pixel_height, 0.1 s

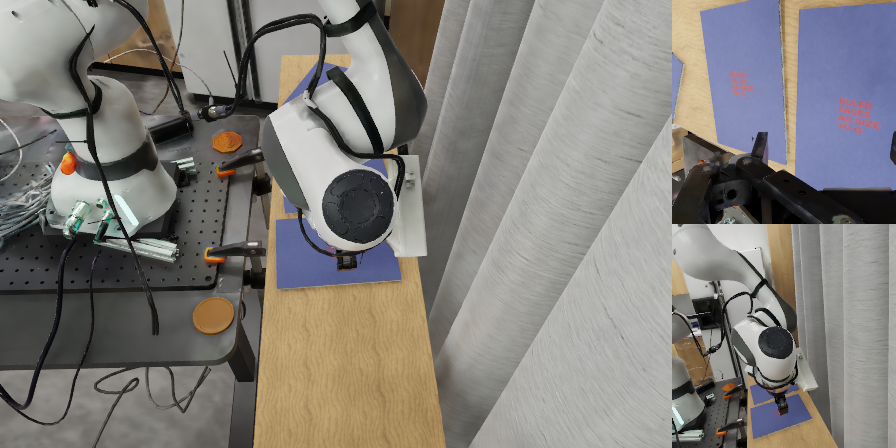R 6 637 501, -4 81 59, 8 59 -80, 88. Camera 748, 0 79 62, 100 0 0

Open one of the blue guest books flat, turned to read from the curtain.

R339245078480501500500
